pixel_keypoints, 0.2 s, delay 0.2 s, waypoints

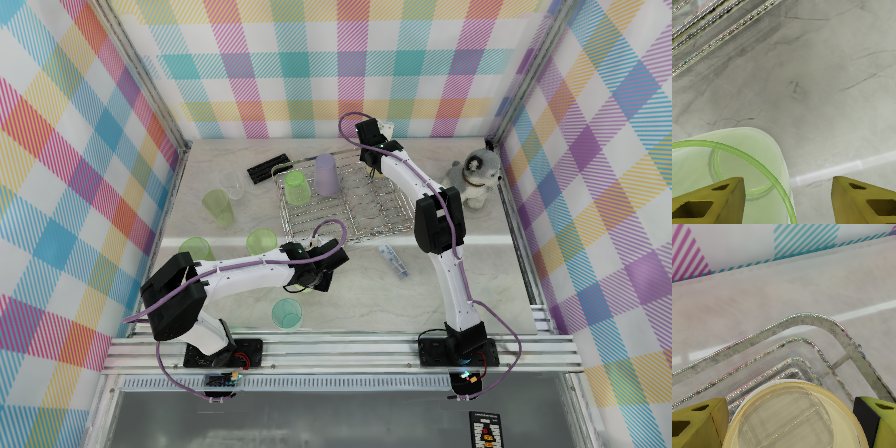R 142 -227 1104, 21 -25 94, 97 20 -16, 58. L -56 144 947, 6 19 98, 96 26 -11, 39. Camera 960, -1 -50 -86

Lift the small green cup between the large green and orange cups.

R539408529529402528557408525 L475575504484579506478576501
